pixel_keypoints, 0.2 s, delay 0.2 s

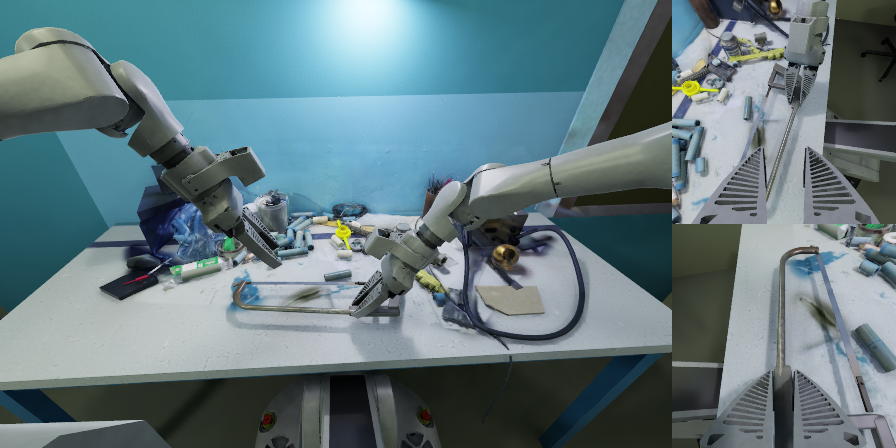R 53 205 662, -56 72 41, 6 -45 89, 25. L -130 58 556, 46 67 58, 26 52 -82, 52. Base. Camera 577, -1 -84 -54

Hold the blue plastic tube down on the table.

R552584511522635528522626494 L398480500439559495436525504 B500500500
